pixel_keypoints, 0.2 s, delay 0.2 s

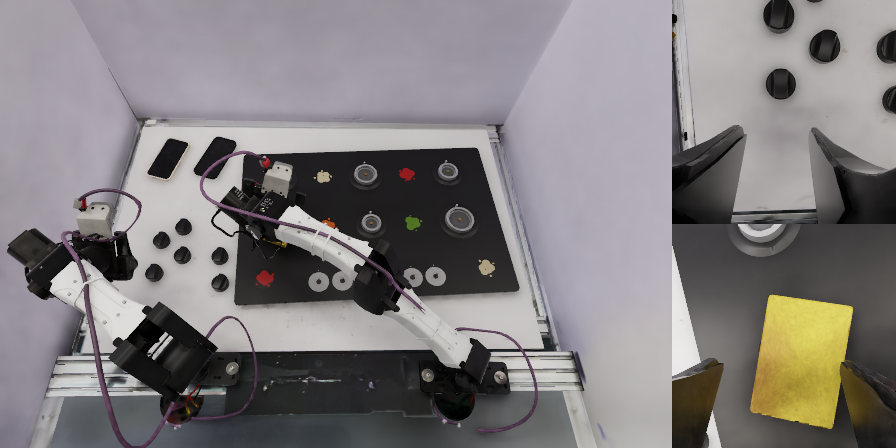R -156 -33 1023, 8 -37 93, 97 26 2, 86. L -466 80 887, 1 -26 97, 100 2 -1, 46. Camera 992, 2 -50 -87

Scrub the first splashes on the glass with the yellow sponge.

R431511525424478526466492517 L255588500305555500272554500
